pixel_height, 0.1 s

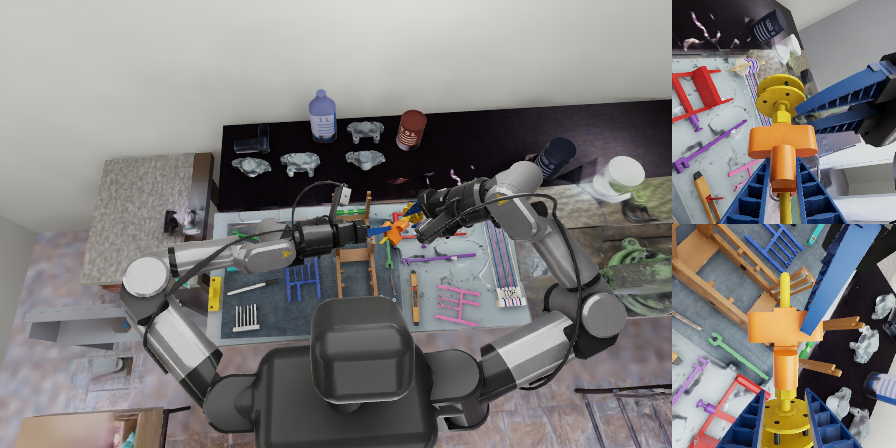R 174 863 374, -54 83 13, -59 -48 65, 30. L 106 870 352, 91 30 27, 38 -87 -31, 18. Camera 1133, -2 92 39, 100 2 0

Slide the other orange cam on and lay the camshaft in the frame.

R418217291501500500501 L383227266505503502482
